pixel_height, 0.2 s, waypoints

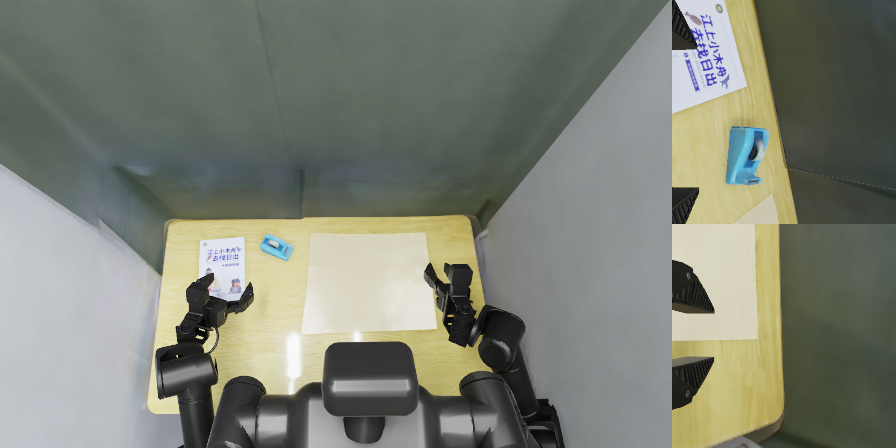R 275 1163 349, -6 67 74, 100 6 2, 40. L -319 1159 324, 20 59 78, 97 1 -25, 108. Camera 1278, -2 92 39, 100 2 0

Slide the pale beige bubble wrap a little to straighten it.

done
